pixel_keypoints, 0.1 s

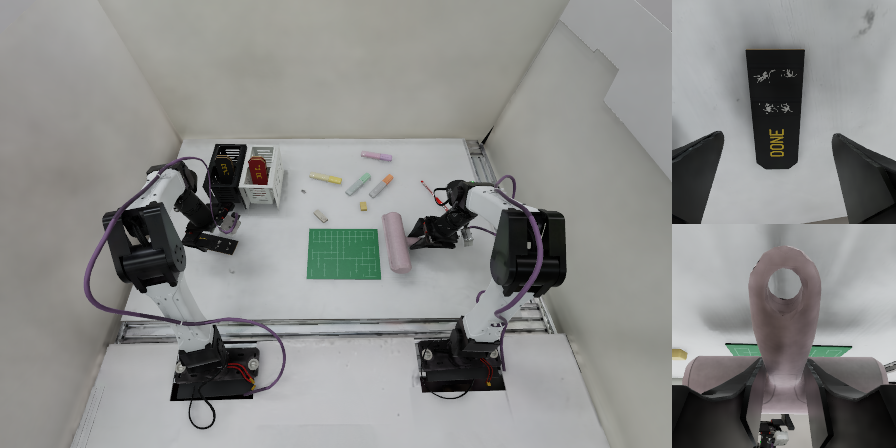R 232 52 904, -35 51 79, 6 85 -52, 29. L -365 35 906, 29 58 76, -24 81 -53, 88. Camera 852, 0 -52 -85

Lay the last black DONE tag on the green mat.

R603495500577522491579530508 L351481502368543500387494505
